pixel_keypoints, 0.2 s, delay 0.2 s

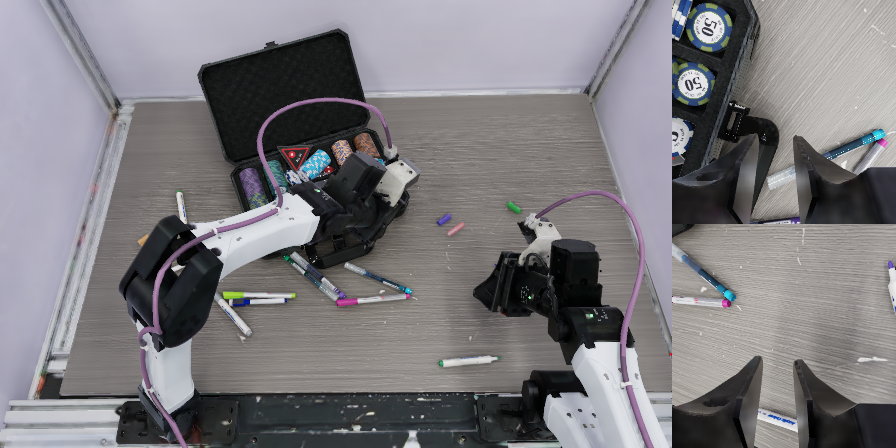R 260 115 908, -39 -22 89, 91 6 41, 25. L 76 3 985, 52 0 85, 65 65 -40, 25. Camera 951, -3 -50 -86

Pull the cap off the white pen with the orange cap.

R682638502625588498647595502 L465509484513518482496491484
